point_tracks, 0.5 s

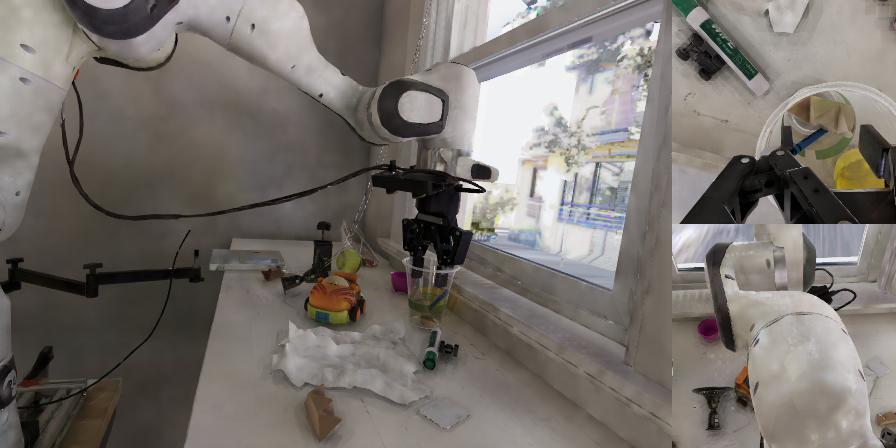R 159 92 668, -8 99 13, -52 -16 84, 53. Camera 255, 8 -99 -14
0: (437.1, 208.2, 0.653)
1: (445.0, 283.6, 0.638)
2: (414.0, 272.0, 0.699)

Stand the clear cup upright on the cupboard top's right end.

0: (439.0, 204.9, 0.656)
1: (447.8, 279.9, 0.640)
2: (416.4, 268.6, 0.703)
